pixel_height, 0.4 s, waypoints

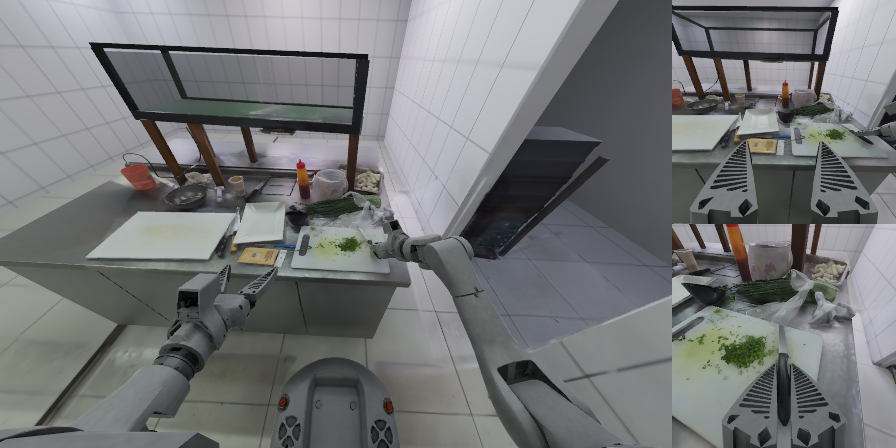R 179 615 544, -23 71 67, 94 -1 33, 21. L -218 439 295, 4 37 93, 100 -2 -4, 119. Base. Camera 654, 2 67 74, 100 -2 0

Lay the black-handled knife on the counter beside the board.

R386250055500515500479 L252270215500500500499 B500500500
